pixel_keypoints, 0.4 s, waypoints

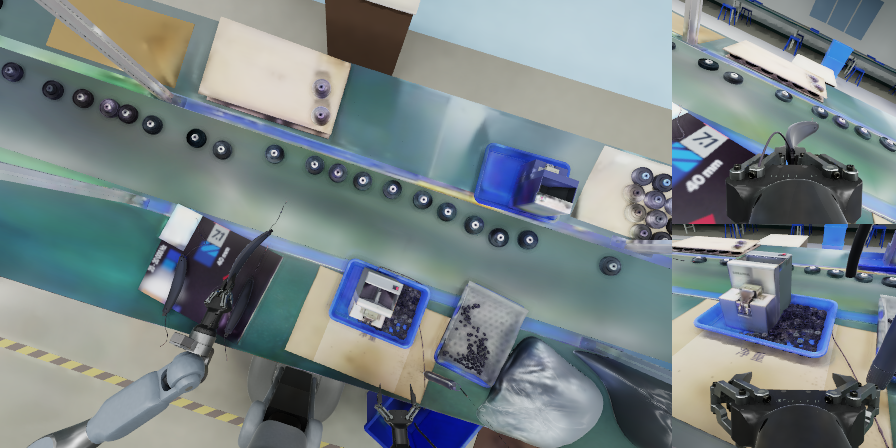R 207 557 959, 2 -79 62, 100 4 1, 103. L -345 172 915, 27 -83 48, 92 8 -38, 10. Camera 1082, 0 -5 -100

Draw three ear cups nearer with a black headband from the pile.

L399599480418549486412547474
